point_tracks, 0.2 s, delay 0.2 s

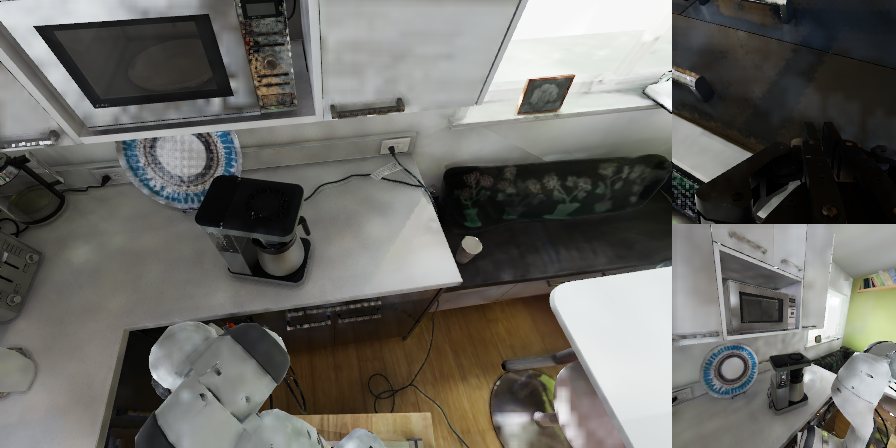R -301 330 1061, 36 -20 91, -89 22 40, 11. Camera 1000, 0 -55 -84
0: (223.9, 339.3, 0.951)
1: (251.6, 320.1, 1.055)
2: (244.6, 321.0, 1.067)

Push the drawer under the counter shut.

0: (212.8, 357.0, 0.883)
1: (248.5, 334.2, 0.978)
2: (231.8, 335.8, 1.006)
